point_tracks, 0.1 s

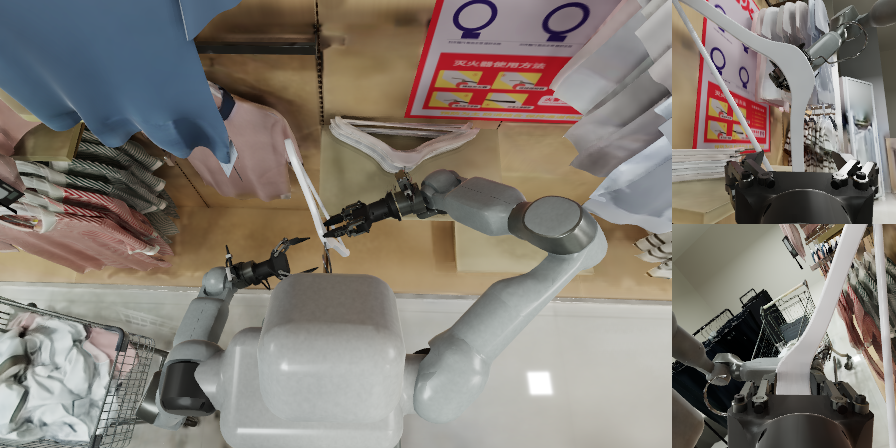R -28 16 1140, -93 34 16, -8 -60 80, 43. L -66 82 1271, 93 -33 -16, 28 91 -31, 89. Camera 1312, -1 -34 -94
0: (369.7, 214.0, 1.120)
1: (325.8, 237.9, 1.115)
2: (324.4, 222.7, 1.165)
10: (273.8, 266.7, 1.290)
11: (317.5, 271.4, 1.254)
12: (307.4, 235.2, 1.288)

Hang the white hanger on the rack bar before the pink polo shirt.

0: (369.7, 214.1, 1.120)
1: (325.3, 232.7, 1.132)
2: (324.8, 227.8, 1.148)
10: (274.1, 266.3, 1.289)
11: (317.7, 270.3, 1.253)
12: (308.0, 235.4, 1.286)
